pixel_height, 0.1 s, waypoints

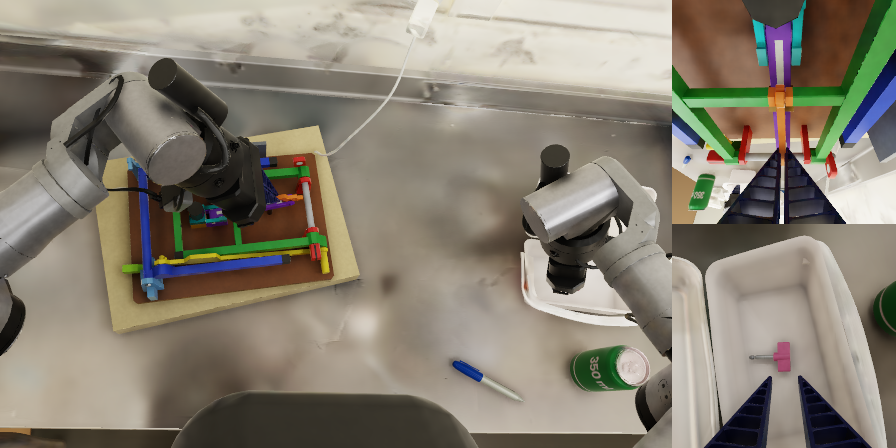R 511 847 215, 48 86 -14, -27 0 -96, 28. L 13 773 304, 45 89 7, -16 0 99, 6. Camera 878, 13 94 32, 99 -14 0

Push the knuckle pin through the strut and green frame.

R564277028500500500501 L273198105500500501499
